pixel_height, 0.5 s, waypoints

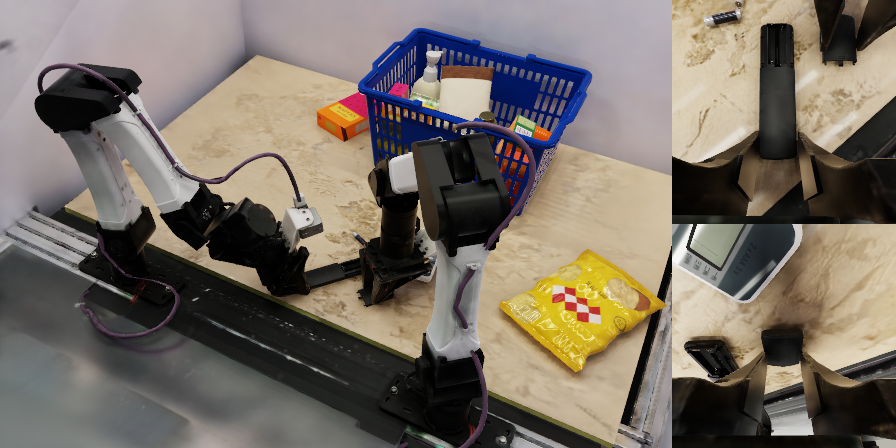R 71 934 843, 0 100 -2, 36 -2 -93, 37. L -60 931 868, 76 57 30, 37 1 -93, 38. Camera 950, 0 68 74, 100 0 0

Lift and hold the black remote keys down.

R375290016500500501513 L302278019500500500462
